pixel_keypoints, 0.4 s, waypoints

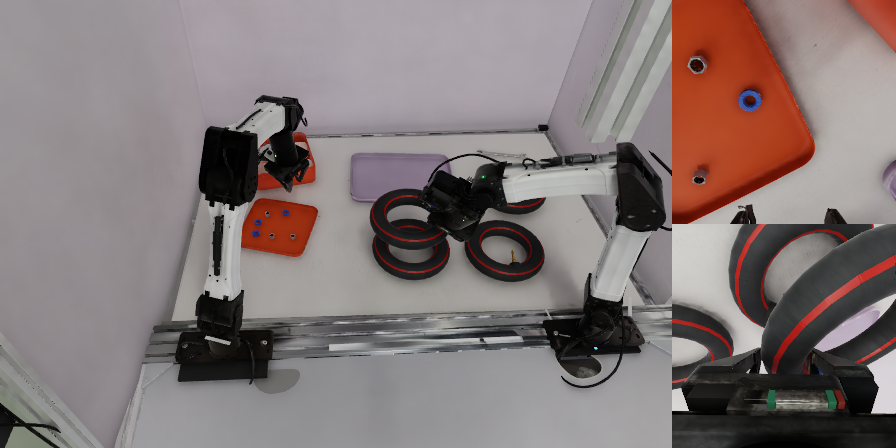R 252 2 1140, -7 18 98, -87 -49 3, 43. L -111 -108 1267, 10 60 79, 63 -66 41, 33. Camera 939, 0 -71 -71

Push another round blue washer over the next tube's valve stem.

R621487504615509504596492503 L447417556456460548445479536
